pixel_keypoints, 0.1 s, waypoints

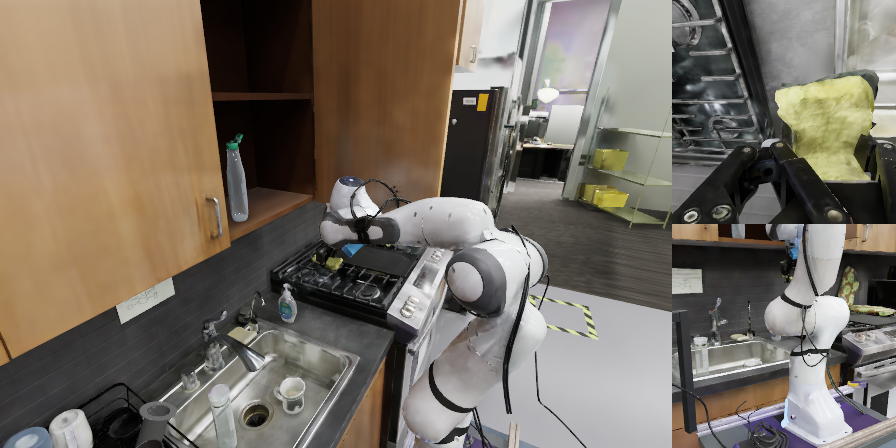R -30 128 1140, -21 73 65, -59 43 -68, 51. Camera 877, 0 -93 -36

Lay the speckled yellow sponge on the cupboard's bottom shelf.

R493479470487518457482524478
